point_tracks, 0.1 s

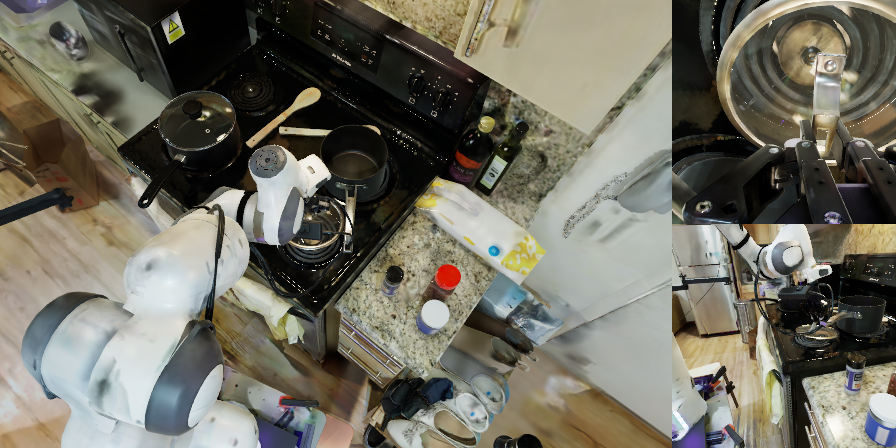R -65 -32 1095, 17 24 96, -98 -10 19, 18. Camera 1007, 1 -45 -89
0: (298.7, 197.7, 0.980)
1: (317.7, 212.2, 1.091)
2: (303.2, 210.9, 1.098)

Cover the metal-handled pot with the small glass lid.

0: (282.5, 189.7, 0.932)
1: (300.3, 205.8, 1.045)
2: (292.4, 205.1, 1.049)
